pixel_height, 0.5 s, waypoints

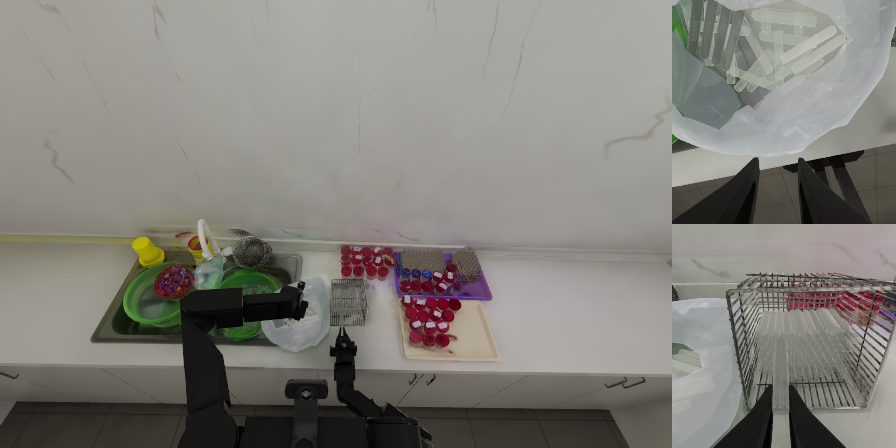R 64 1136 479, -3 10 99, 100 1 3, 10. L -126 1074 504, 0 100 0, 96 0 -26, 27. Camera 1234, 3 73 69, 100 -3 0

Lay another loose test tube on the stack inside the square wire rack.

R341312096500500499496 L295317161500500500501
